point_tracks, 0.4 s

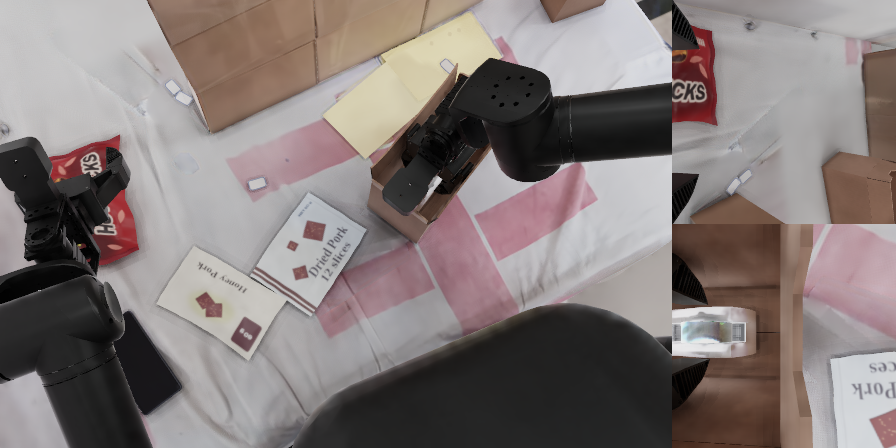R 149 -79 955, 0 24 97, -78 -61 15, 45. L -373 -94 848, -25 -60 76, 95 -29 8, 94. Camera 976, 0 -24 -97
0: (440.8, 148.7, 0.838)
1: (443.9, 187.2, 0.950)
2: (412.0, 163.6, 0.959)
10: (69.6, 206.8, 0.757)
11: (116.8, 148.0, 0.853)
12: (38.7, 170.4, 0.844)

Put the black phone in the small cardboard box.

0: (440.4, 146.2, 0.837)
1: (442.8, 184.4, 0.949)
2: (411.9, 161.4, 0.958)
